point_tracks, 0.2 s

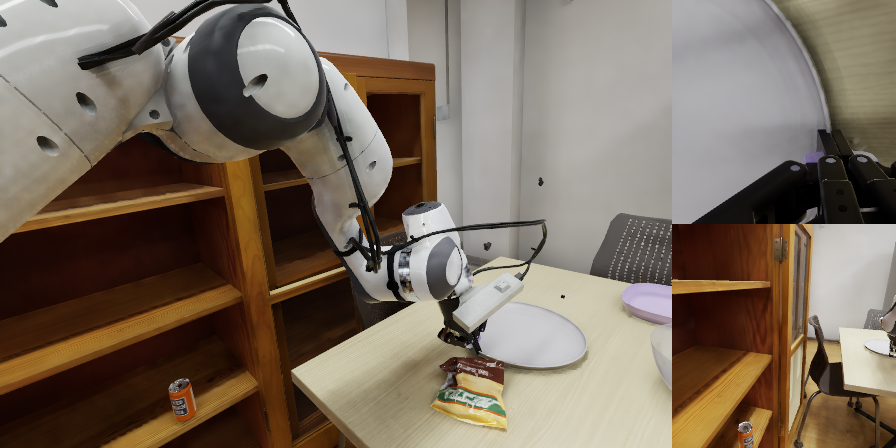R 293 262 696, 42 85 33, -82 51 -27, 4. Camera 466, -10 -97 -23
0: (457.8, 304.0, 0.656)
1: (478.2, 343.8, 0.699)
2: (470.3, 350.7, 0.693)

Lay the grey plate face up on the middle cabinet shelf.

0: (456.9, 303.2, 0.657)
1: (476.3, 343.8, 0.700)
2: (469.6, 349.6, 0.694)
